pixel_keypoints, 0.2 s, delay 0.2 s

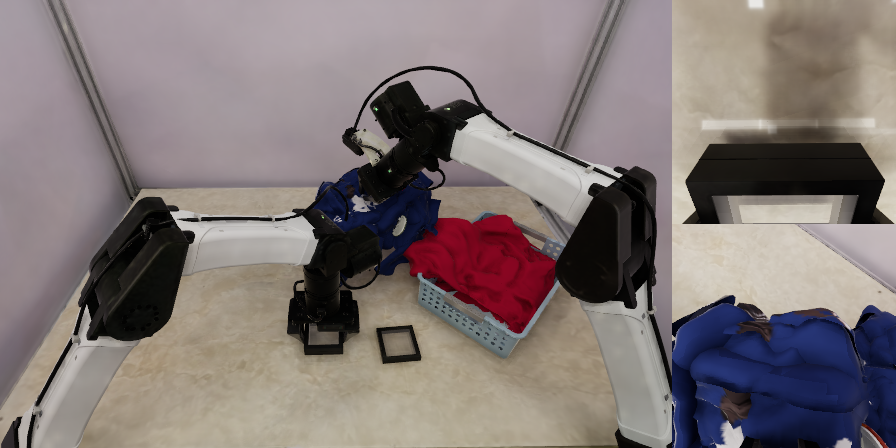R 59 -60 755, -39 31 87, 75 -44 49, 16. L -22 205 722, 0 77 64, 100 -1 1, 69. Camera 648, 0 -77 -64

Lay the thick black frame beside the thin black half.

R536409530498437530505431520 L488608509508673506467673505
